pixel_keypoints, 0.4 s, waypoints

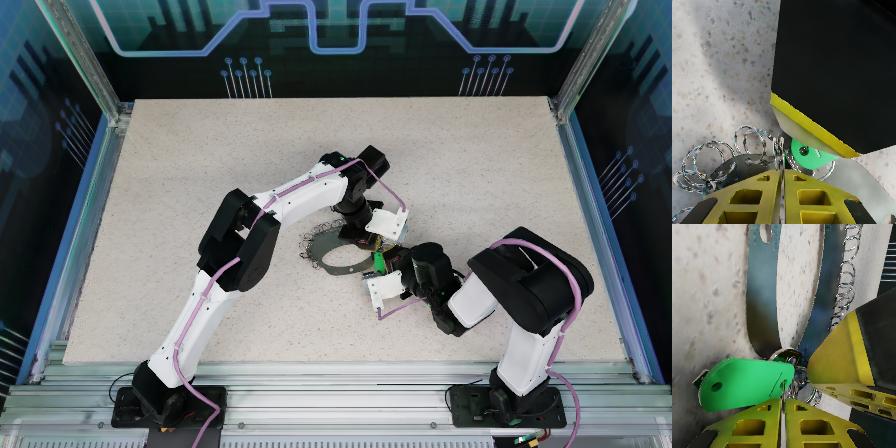R 110 68 1041, -45 -36 82, -26 -82 -50, 3. L 82 43 1046, 38 60 70, -40 79 -47, 3. Camera 953, -1 -50 -86

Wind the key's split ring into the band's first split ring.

R585585500552553499550543502 L516477505539535500542524497
